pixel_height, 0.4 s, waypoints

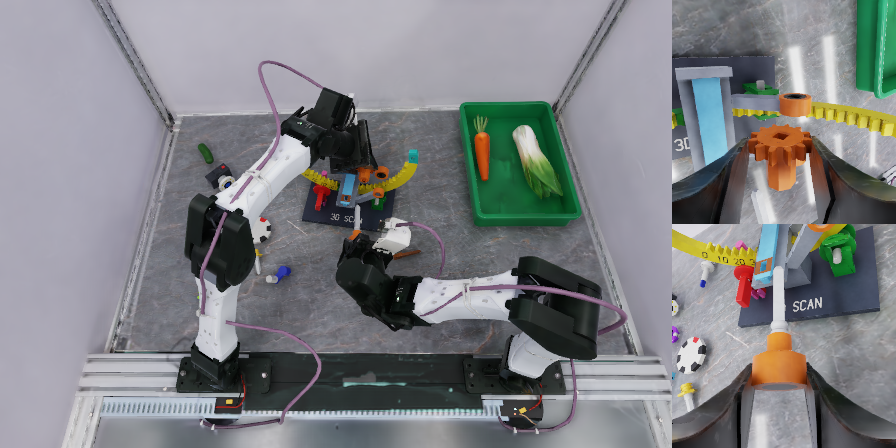R 10 825 403, -8 28 96, 89 46 -6, 36. L 32 776 574, 50 75 43, 86 -48 -16, 46. Camera 948, -4 88 48, 100 4 0

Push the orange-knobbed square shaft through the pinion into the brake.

R370241129505518506485 L364166172500500500486
